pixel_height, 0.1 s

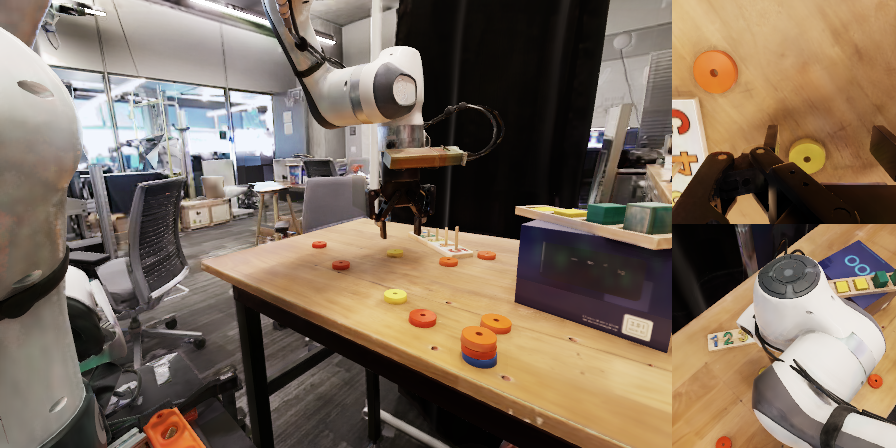R 128 171 662, 2 100 1, -98 2 -19, 66. Camera 232, -1 21 98, 100 3 0

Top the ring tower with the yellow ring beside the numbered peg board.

R396234053498502503501
